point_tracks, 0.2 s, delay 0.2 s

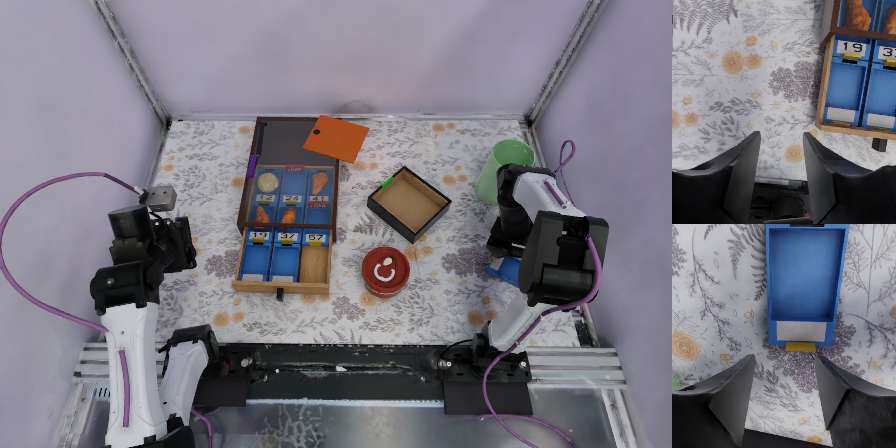R 411 54 990, 39 61 69, -52 77 -38, 54. L -316 55 834, -3 -27 96, 100 -9 1, 38. Camera 966, -2 -49 -87
0: (498.6, 215.8, 0.907)
1: (509.6, 234.6, 1.004)
2: (498.7, 258.3, 0.976)
10: (159.7, 273.1, 0.718)
11: (196.3, 249.5, 0.834)
12: (168.0, 251.9, 0.833)

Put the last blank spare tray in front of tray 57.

0: (497.4, 219.6, 0.907)
1: (507.3, 240.0, 1.003)
2: (496.1, 263.3, 0.973)
10: (159.7, 273.0, 0.718)
11: (196.4, 249.4, 0.834)
12: (168.1, 251.9, 0.833)
